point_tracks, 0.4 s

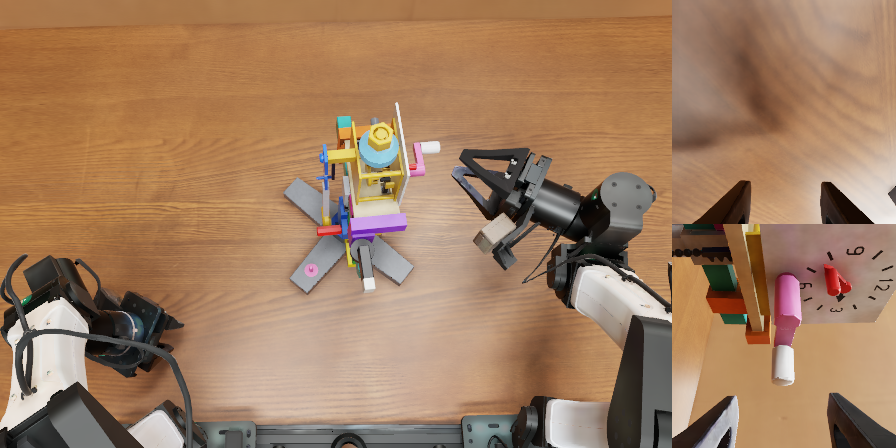R 170 -75 747, -89 -44 15, 2 -35 -94, 47. L -248 166 855, 39 20 90, 39 -92 3, 36. Camera 913, 0 -34 -94
0: (552.4, 206.3, 0.729)
1: (460.2, 177.3, 0.778)
2: (472.2, 154.3, 0.715)
10: (110.4, 332.8, 0.748)
11: (177.8, 317.9, 0.856)
12: (162.8, 352.6, 0.854)

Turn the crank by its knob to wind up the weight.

0: (546.5, 193.5, 0.730)
1: (453.2, 168.7, 0.778)
2: (464.2, 145.9, 0.715)
10: (110.5, 332.7, 0.748)
11: (178.0, 317.8, 0.856)
12: (162.9, 352.5, 0.854)
